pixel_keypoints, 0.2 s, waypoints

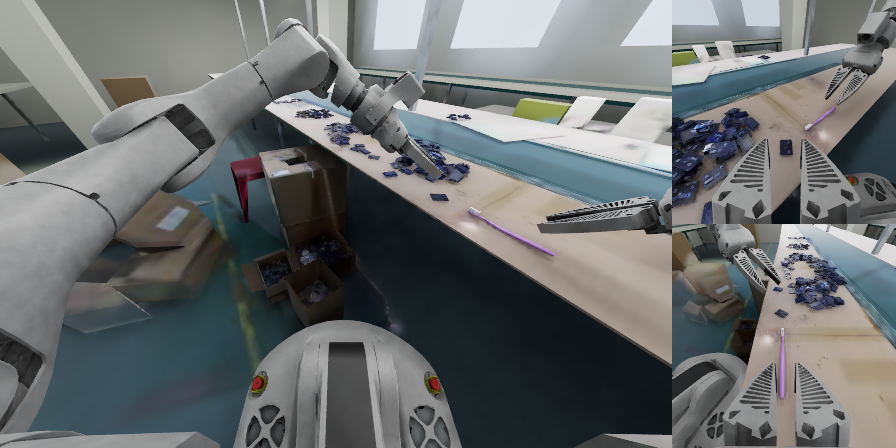R 421 -2 375, -35 18 92, 84 -36 40, 34. L 245 -149 496, 81 49 33, -10 66 -74, 57. Base. Camera 314, -1 -75 -66

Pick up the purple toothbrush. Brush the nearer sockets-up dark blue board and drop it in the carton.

R835477504708508501721492506 L563373507599426514592408502 B500500500
